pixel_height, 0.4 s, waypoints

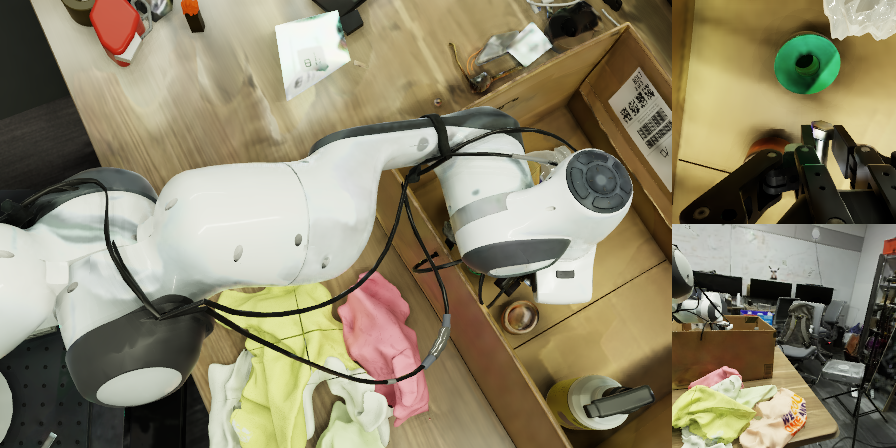R 262 1023 197, 1 100 -7, 71 4 70, 16. Camera 1089, 0 97 25, 100 0 0

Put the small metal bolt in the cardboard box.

R522270038501499498484
